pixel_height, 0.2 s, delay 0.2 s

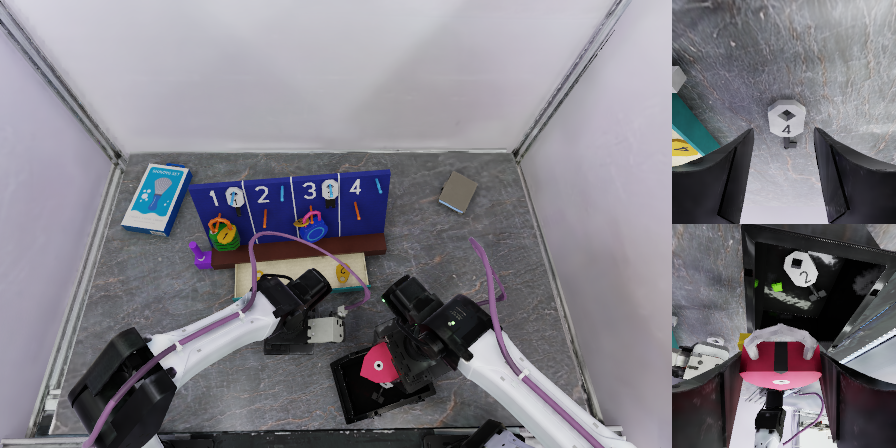R 109 741 107, -8 100 3, 43 6 -90, 66. L -116 849 177, 2 100 2, 1 2 -100, 54. Camera 877, 1 88 47, 100 -1 0

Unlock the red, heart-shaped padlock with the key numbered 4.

R390360136500500500459 L278336013498501502501
